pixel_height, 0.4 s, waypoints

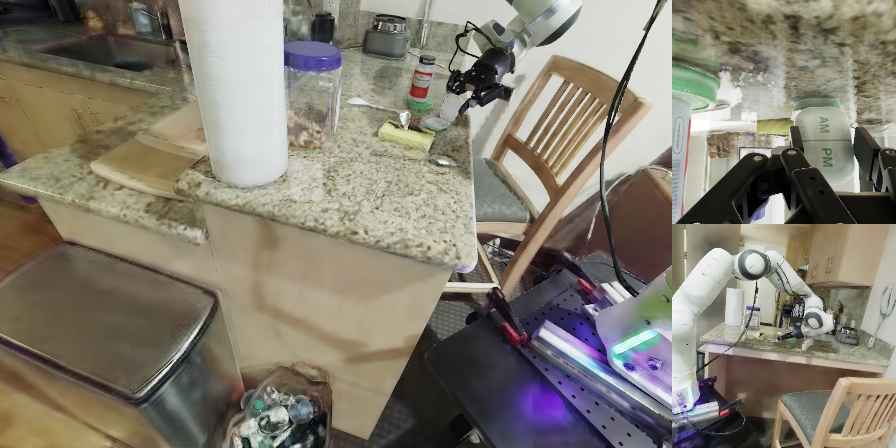R 311 286 778, -64 51 -57, 66 -1 -75, 42. Camera 329, 5 66 75, 100 -8 0

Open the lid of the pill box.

R452104043498500503490
